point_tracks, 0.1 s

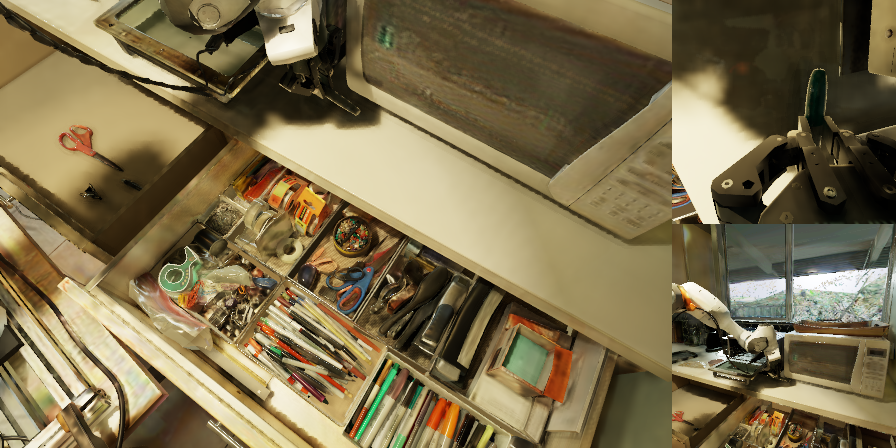R -24 -249 659, 21 25 95, 63 -78 7, 19. Camera 757, 0 -45 -89
0: (303.4, 38.2, 0.546)
1: (315.9, 94.9, 0.658)
2: (329.6, 78.7, 0.661)

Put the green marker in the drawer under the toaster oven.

0: (270.7, 12.2, 0.471)
1: (291.9, 78.0, 0.584)
2: (299.9, 68.9, 0.586)
